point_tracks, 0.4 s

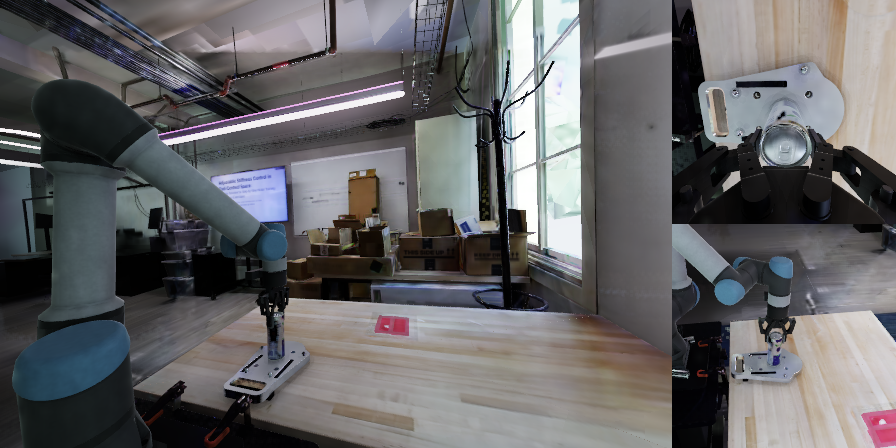R -191 303 744, 4 100 -4, 33 3 94, 50. Camera 473, -6 -100 -4
0: (274.9, 281.2, 0.749)
1: (269.3, 323.4, 0.711)
2: (281.9, 315.6, 0.776)

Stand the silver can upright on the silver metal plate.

0: (275.3, 282.0, 0.749)
1: (267.5, 325.5, 0.701)
2: (284.0, 315.1, 0.787)
